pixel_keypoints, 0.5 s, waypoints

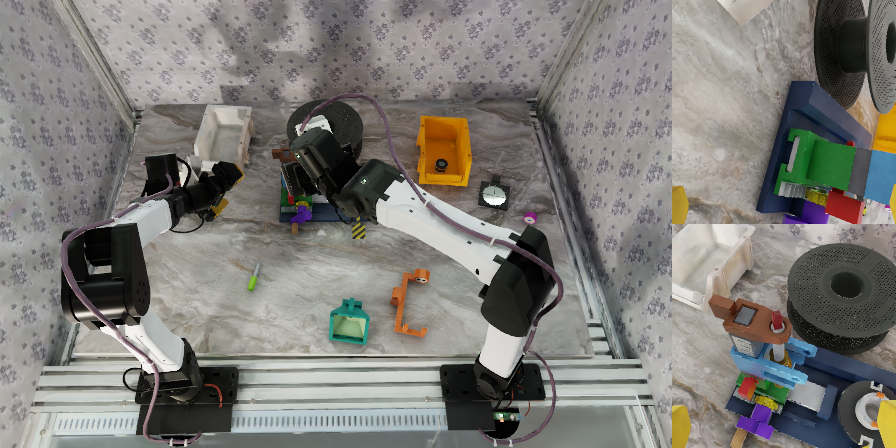R -41 -116 858, -28 -35 89, 93 -34 16, 79. L -241 -80 1024, 55 -23 80, 54 -63 -56, 83. Camera 947, -1 -49 -87

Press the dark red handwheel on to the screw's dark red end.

R496435500454424500504398501 L346451488390418521358459495
